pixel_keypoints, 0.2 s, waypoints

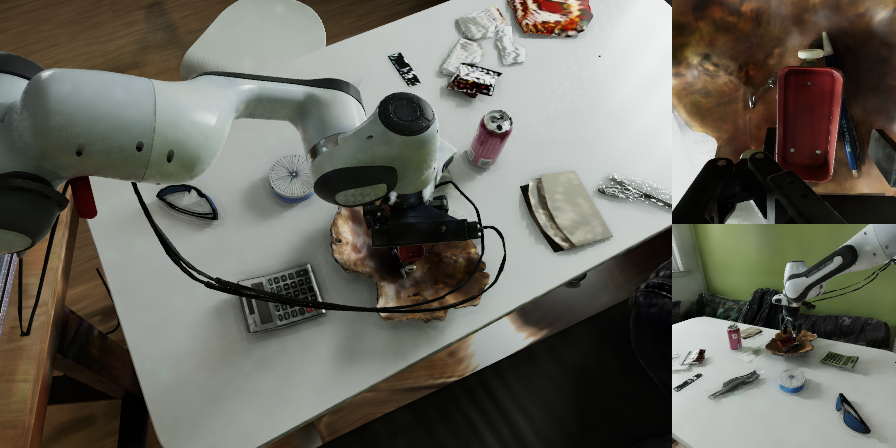R 126 11 912, 12 43 90, -99 8 9, 70. Camera 897, 0 -45 -89

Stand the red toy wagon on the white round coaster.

R572468518596509515551516516
